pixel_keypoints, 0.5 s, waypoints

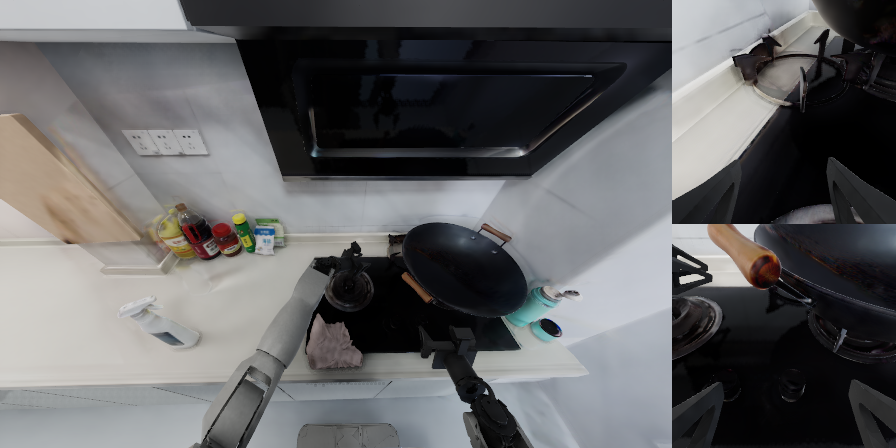R 304 320 567, -1 -35 94, 100 -1 0, 89. L 125 159 830, 84 -4 54, 45 60 -66, 61. Base. Camera 756, 0 -74 -67

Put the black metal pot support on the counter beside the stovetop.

R625723500582658500618658500 L524554556548558554541544537
